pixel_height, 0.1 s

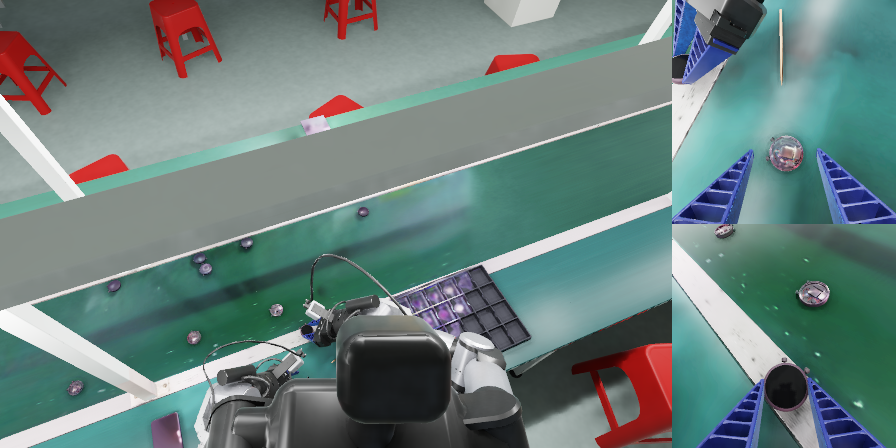R -95 1253 440, -74 65 15, 33 16 93, 41. L -99 1227 282, 55 76 35, 65 -12 -75, 61. Camera 1292, 0 83 56, 100 0 0

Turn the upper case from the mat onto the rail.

R307331033513491491489 L305381059500504511501
